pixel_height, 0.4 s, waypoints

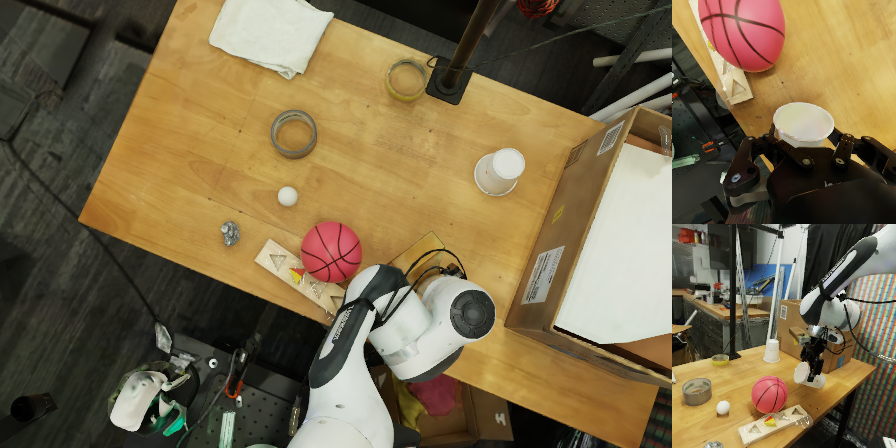R 152 1294 43, -12 98 13, 80 2 60, 82. Camera 1361, 0 99 13, 100 0 0

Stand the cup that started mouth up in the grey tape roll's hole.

R420299097532499524501
